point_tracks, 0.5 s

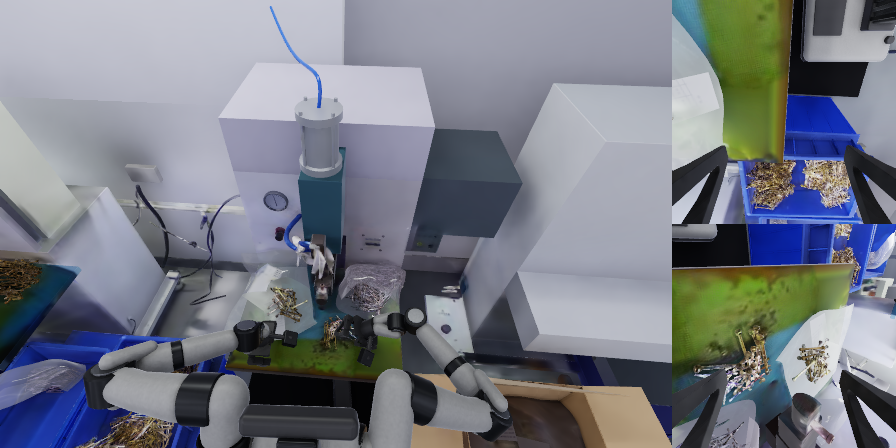R 37 379 1077, -67 47 57, -74 -52 -44, 90. L -225 407 1039, 0 69 72, -3 72 -69, 89. Camera 1201, 0 -69 -72
0: (373.6, 327.3, 1.008)
1: (358.7, 343.5, 1.101)
2: (335.0, 331.6, 1.053)
10: (259.4, 333.6, 0.953)
11: (262.8, 367.9, 1.002)
12: (268.9, 334.2, 1.077)

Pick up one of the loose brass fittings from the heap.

0: (372.9, 327.6, 1.009)
1: (358.1, 343.5, 1.102)
2: (334.3, 331.8, 1.054)
10: (259.4, 333.6, 0.953)
11: (262.8, 367.8, 1.002)
12: (268.9, 334.2, 1.077)
